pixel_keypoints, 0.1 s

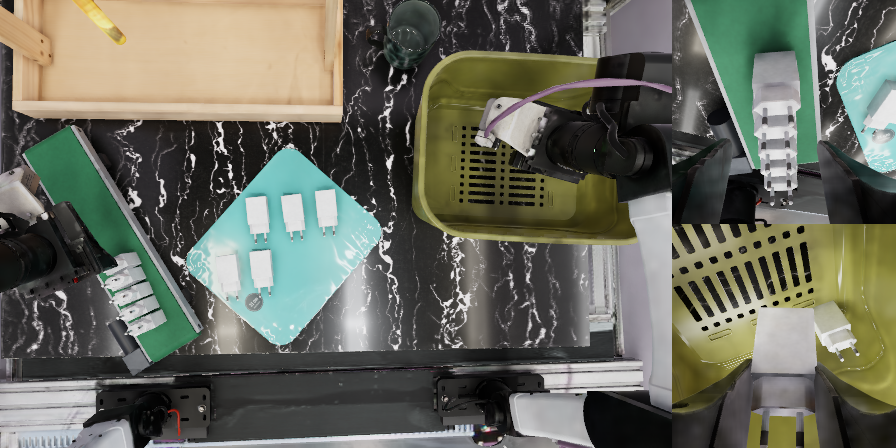R 326 -116 585, -3 -27 96, 25 -93 -25, 36. L -361 63 571, -5 -11 99, 92 -40 0, 56. Camera 741, 4 -1 -100

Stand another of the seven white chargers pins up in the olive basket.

R785369531724389524734345530 L195597500280548500230580500
